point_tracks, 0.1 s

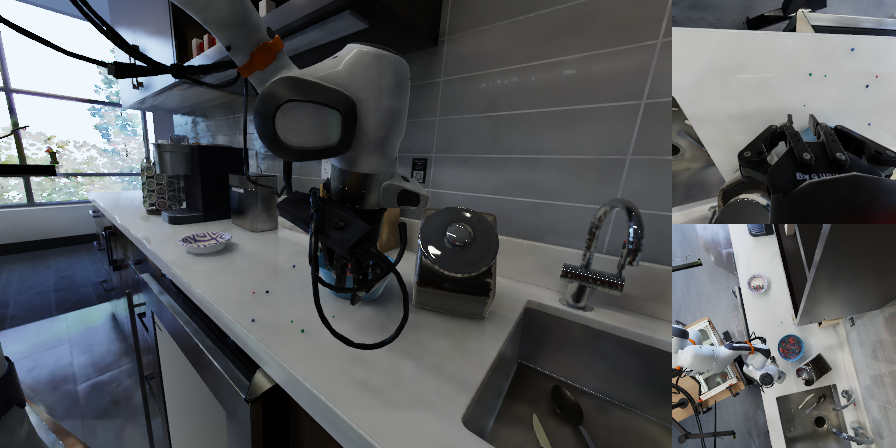R 21 113 459, -7 89 46, -69 -38 62, 34. Camera 433, 3 -97 -23
0: (356.0, 228.5, 0.404)
1: (360.5, 300.2, 0.442)
2: (337.2, 283.0, 0.475)

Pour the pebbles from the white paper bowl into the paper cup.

0: (323.5, 221.8, 0.415)
1: (330.1, 292.5, 0.452)
2: (311.1, 275.5, 0.488)
